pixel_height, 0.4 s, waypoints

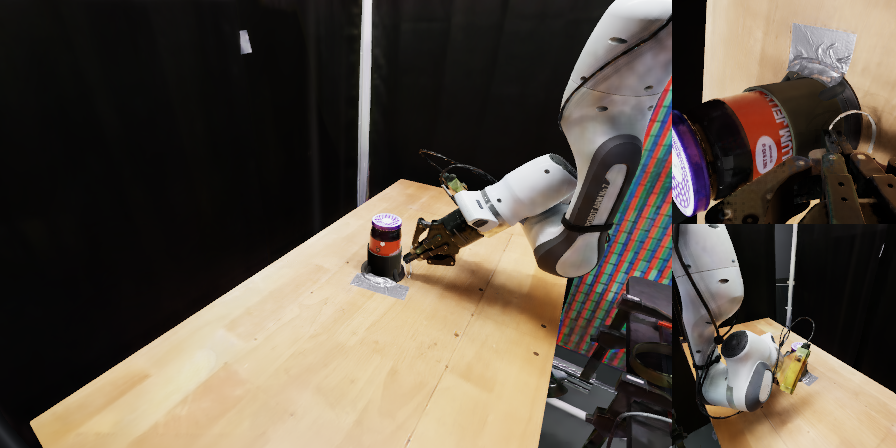R 166 425 621, -68 70 22, 66 72 -22, 3. Camera 473, 0 48 88, 100 0 0

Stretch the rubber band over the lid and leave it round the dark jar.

R409258047500500500513
